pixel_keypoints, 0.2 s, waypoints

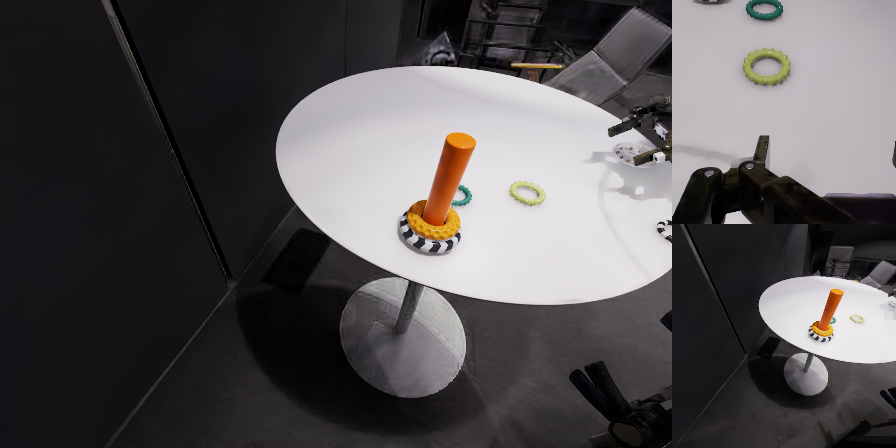R 548 -149 622, -81 35 47, 5 -75 66, 88. Camera 431, 0 -69 -73

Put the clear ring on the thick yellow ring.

R864341538805409535777363535
